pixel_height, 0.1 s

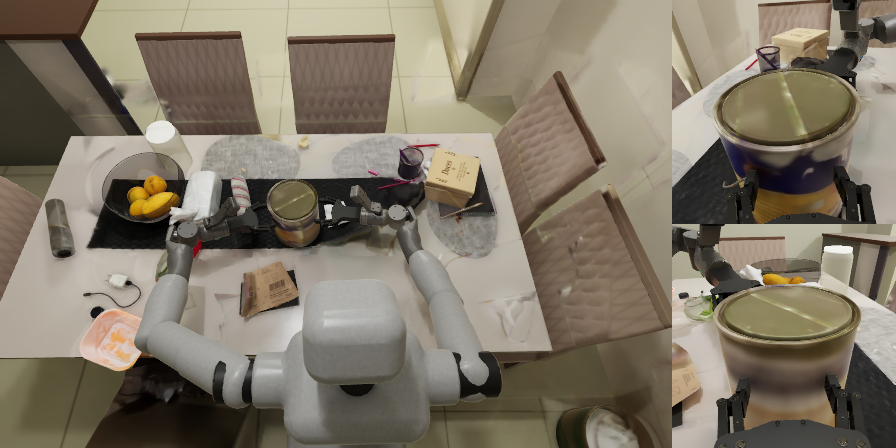R -54 1075 639, -98 8 16, 16 -3 99, 71. L -219 1067 616, 88 23 41, 41 4 -91, 72. Camera 1220, 0 88 48, 100 0 0

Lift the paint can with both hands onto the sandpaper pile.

R320211144497500499501 L269216148496500499501
